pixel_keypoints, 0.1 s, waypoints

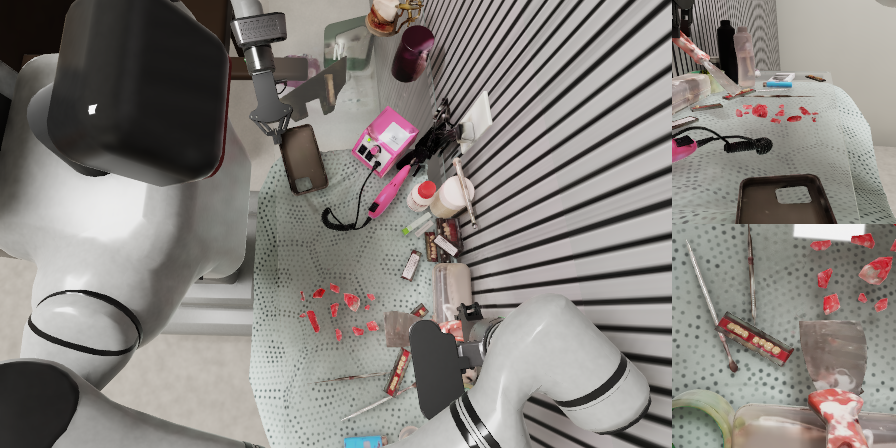R 199 168 585, 9 20 98, -8 -97 21, 38. L -122 -175 790, 21 97 15, -98 21 -3, 1. Camera 759, 0 -21 -98

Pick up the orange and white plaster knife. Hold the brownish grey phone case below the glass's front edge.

R651672500628671507626652493 L429289499434379499450373500
